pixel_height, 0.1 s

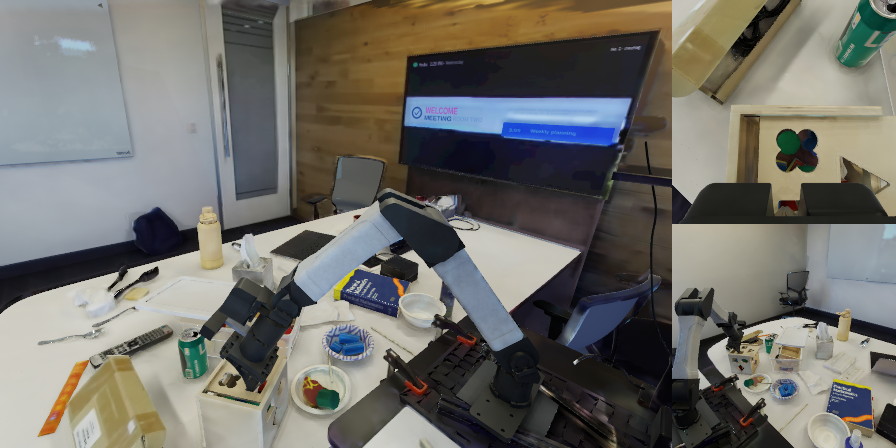R -147 540 505, -50 86 12, 21 -2 98, 0. Camera 678, 1 34 94, 100 -4 0

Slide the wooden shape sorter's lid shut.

R252393136497500500500
